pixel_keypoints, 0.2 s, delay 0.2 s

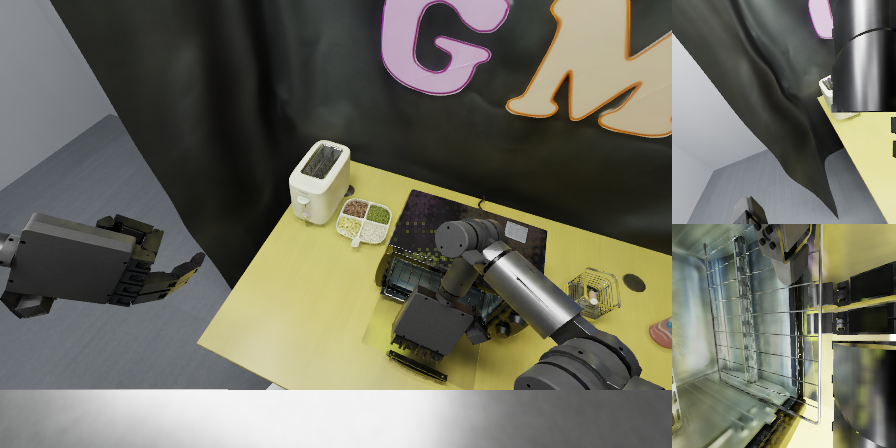R 261 217 795, 34 -25 91, 85 -33 -40, 21, tips -108 -54 140, -110 -79 139, -90 -99 141, -52 -80 41, -34 -101 42. L -400 29 581, -29 -54 80, 96 -21 20, 163, tips -105 6 160, -199 182 118, -177 207 118, -47 84 40, -29 104 40. Base. Camera 850, 0 -59 -81

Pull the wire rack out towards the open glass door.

R599686482595644483609639487t500500500i500500501m500500500r500500500l500500500 L261592500332509499227540501t500500500r500500500l500500500 B500500500
